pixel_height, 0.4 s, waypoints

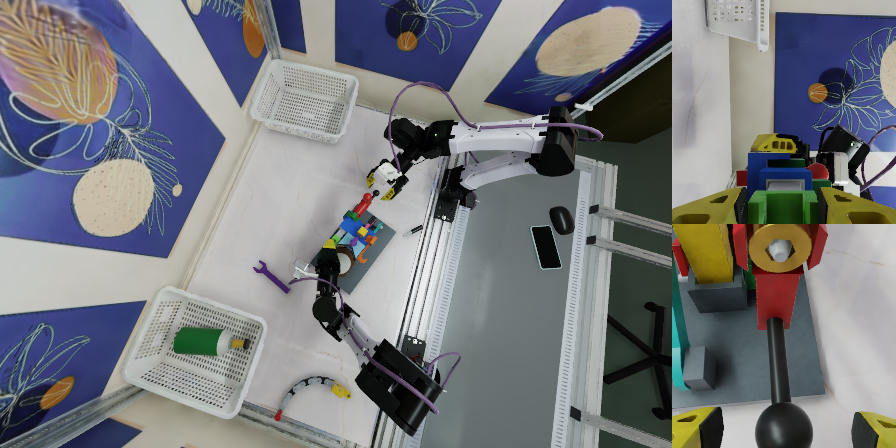R 126 728 278, -57 60 -55, -71 -2 71, 50. L -19 694 106, 8 0 100, -3 -100 0, 28. Camera 847, -1 97 23, 100 1 0

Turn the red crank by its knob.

R377192117500500499496 L331244153500500500472
